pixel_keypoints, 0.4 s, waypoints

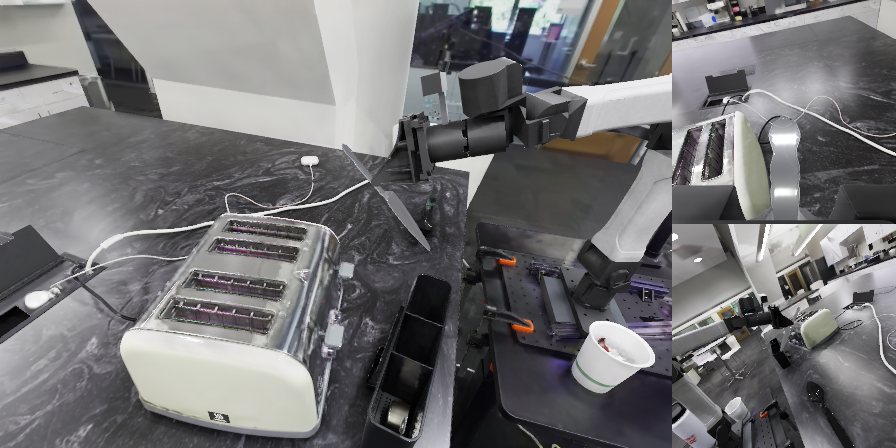R 75 -74 556, -90 8 43, 37 -38 85, 20. Camera 496, 3 -81 -59

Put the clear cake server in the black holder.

R680479316589461236588444239
